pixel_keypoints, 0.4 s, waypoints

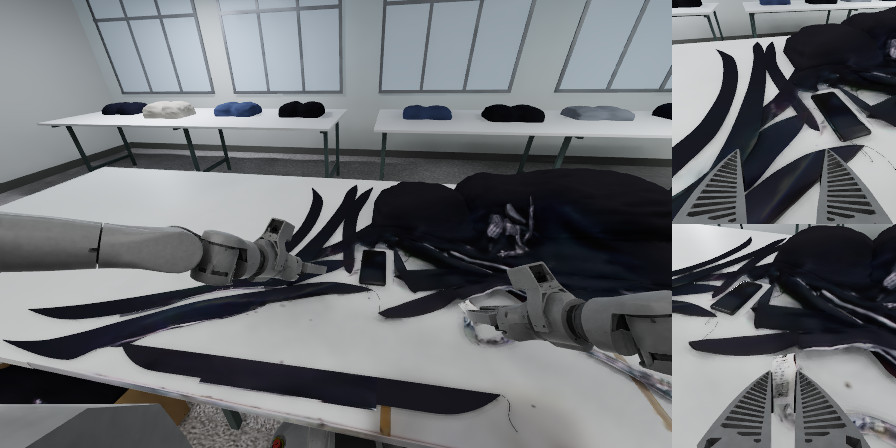R 334 209 637, -16 26 95, 97 -15 20, 29. L -85 115 767, 34 18 92, 91 20 -37, 103. Base. Camera 593, -2 -85 -52

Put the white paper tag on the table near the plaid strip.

R789733286709711327726704328 L449557500491570498451552502 B500500500
